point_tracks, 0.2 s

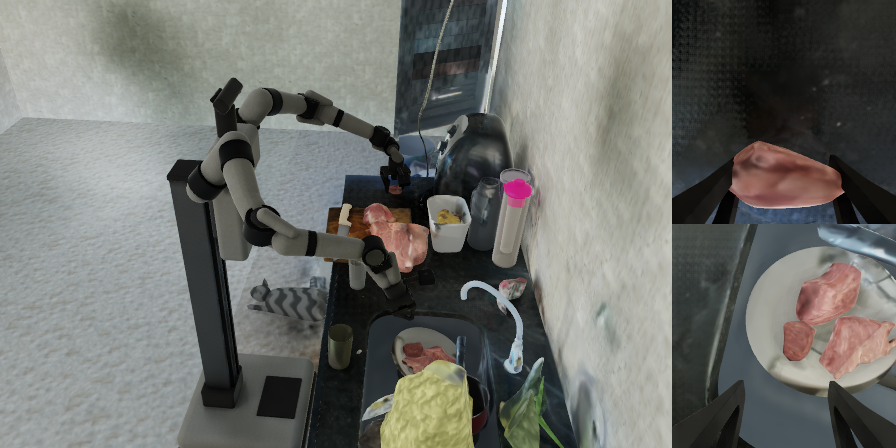R 197 236 1630, 41 65 64, 18 63 -76, 53. L 220 -130 2252, -2 83 56, -97 13 -22, 53. Camera 1339, 0 -83 -56
0: (392.0, 284.2, 1.554)
1: (403.9, 300.1, 1.658)
2: (411.1, 319.7, 1.603)
10: (396.2, 161.8, 2.185)
11: (384.8, 190.9, 2.244)
12: (402.9, 188.7, 2.260)

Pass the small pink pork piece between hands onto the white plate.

0: (389.8, 275.6, 1.538)
1: (400.4, 281.5, 1.654)
2: (408.8, 304.3, 1.610)
10: (394.7, 147.5, 2.139)
11: (390.3, 178.3, 2.194)
12: (398.6, 177.2, 2.200)
